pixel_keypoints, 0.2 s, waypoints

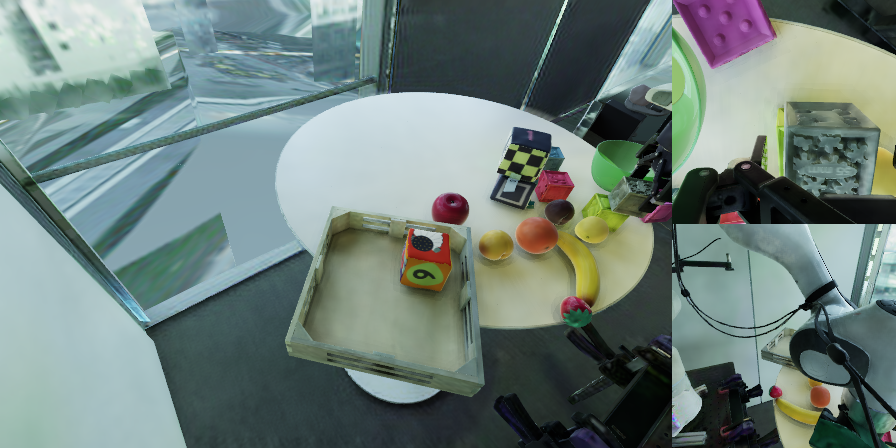R 605 -54 652, -1 70 71, -34 67 -66, 88. Camera 518, 0 -69 -72

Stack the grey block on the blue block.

R843380503
